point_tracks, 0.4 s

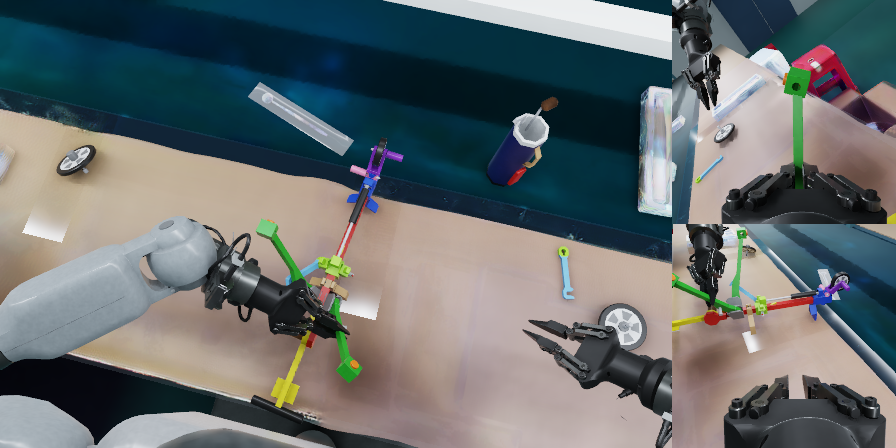R 297 158 878, -65 -26 71, 58 -78 24, 18. L 11 174 918, 82 47 32, -56 78 28, 10. Camera 1060, 0 -29 -96
0: (610.3, 362.7, 0.792)
1: (525.8, 338.8, 0.873)
2: (538.4, 318.1, 0.882)
10: (278.6, 301.5, 0.879)
11: (338.0, 340.6, 0.922)
12: (348.5, 326.9, 0.914)

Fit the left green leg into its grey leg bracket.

0: (610.4, 362.5, 0.792)
1: (526.0, 338.4, 0.873)
2: (538.4, 318.1, 0.882)
10: (278.6, 300.3, 0.882)
11: (339.5, 337.1, 0.923)
12: (346.6, 327.9, 0.918)
